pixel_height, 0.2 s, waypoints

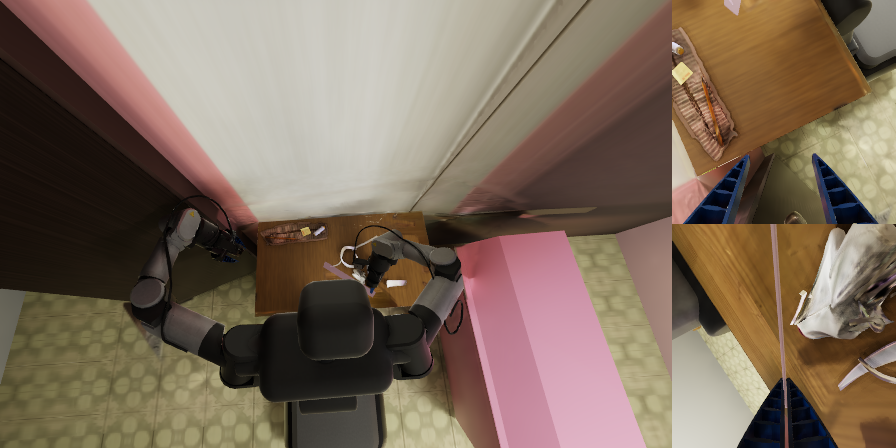R 154 1295 129, -15 80 -58, 45 58 68, 2. L -386 1118 256, 44 88 -18, -37 0 -93, 55. Camera 1324, 0 95 32, 100 0 0

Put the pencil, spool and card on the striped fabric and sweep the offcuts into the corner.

R373292029499513499498 L239254206500500500501
